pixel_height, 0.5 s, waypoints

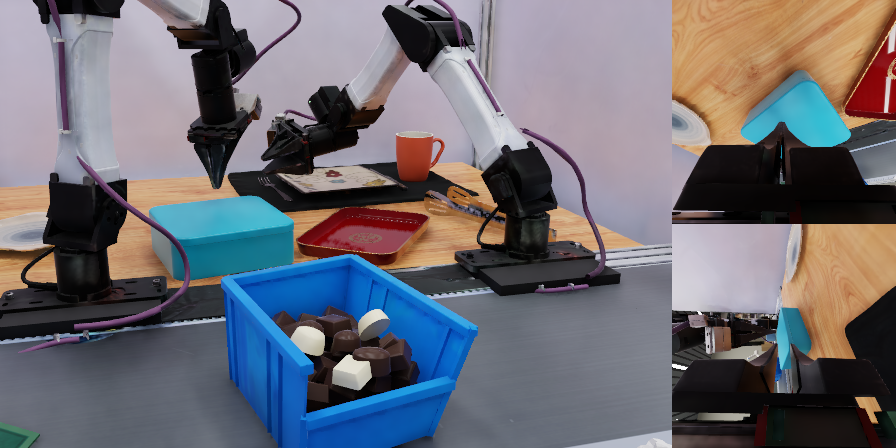R -125 251 1238, -88 16 -44, 7 98 21, 22. L -190 249 1095, 6 97 23, 96 0 -26, 0. Camera 354, 0 29 96, 100 0 0

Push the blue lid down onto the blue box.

R267162103500500500499 L225198090491515503500
